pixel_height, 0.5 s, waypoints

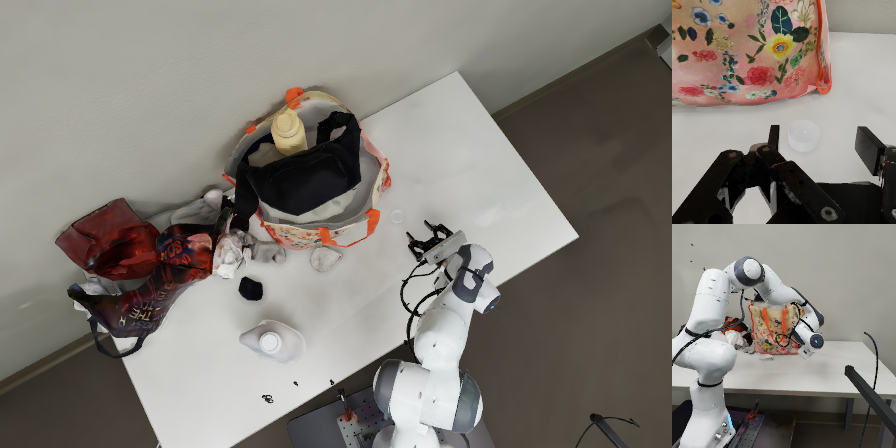R 261 1472 375, -49 46 74, 83 0 55, 66. Camera 1599, 0 97 26, 100 0 0

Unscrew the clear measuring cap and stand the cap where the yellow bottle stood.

R417228128500500500499
